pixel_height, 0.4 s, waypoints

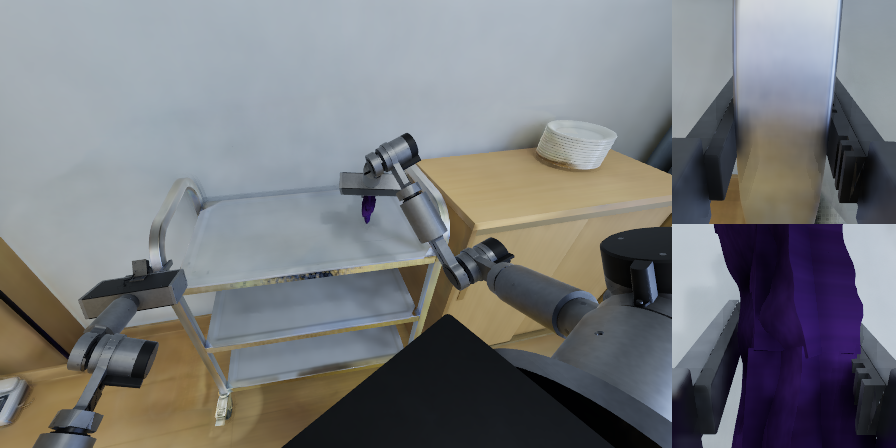R 97 484 774, 6 69 72, 100 0 -8, 29. L -430 511 503, -20 35 92, 98 0 21, 25. Base. Head -37 38. Camera 569, -1 61 79, 100 1 0

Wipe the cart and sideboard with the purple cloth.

R374197052501516500471 L162265058501500499475 B500500500 E501500
